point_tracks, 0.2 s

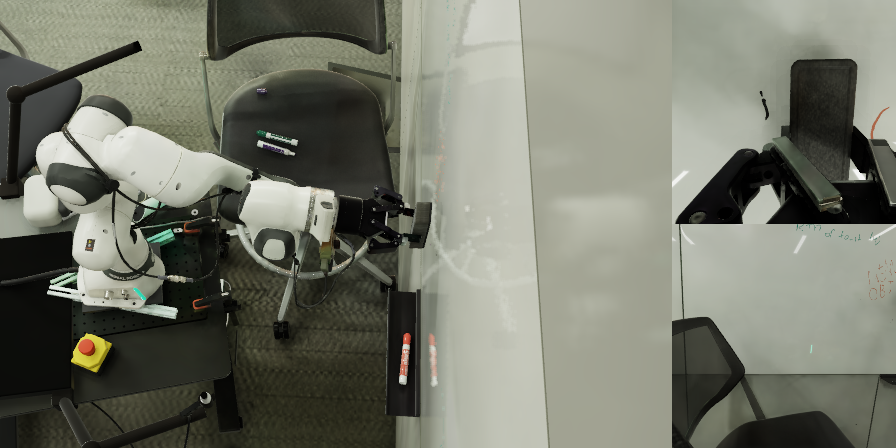R 158 4 1612, 98 15 9, 10 -90 43, 47. Camera 1982, 0 -44 -90
0: (356.6, 216.8, 1.601)
1: (415.5, 241.5, 1.597)
2: (417.4, 211.0, 1.626)

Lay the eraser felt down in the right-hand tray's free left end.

0: (355.4, 216.2, 1.601)
1: (414.7, 232.3, 1.606)
2: (415.6, 219.6, 1.619)
